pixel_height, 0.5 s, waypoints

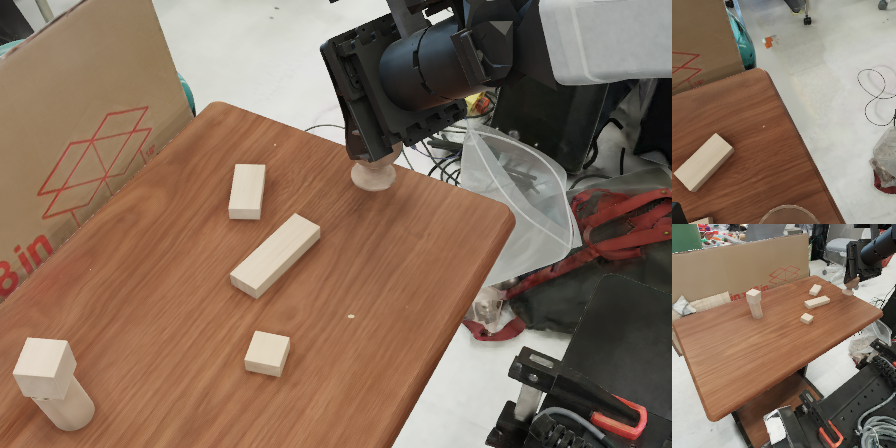R 36 498 575, -45 67 59, 80 1 60, 44. Camera 572, 0 72 69, 100 0 0

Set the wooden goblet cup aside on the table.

R378154055501499500493
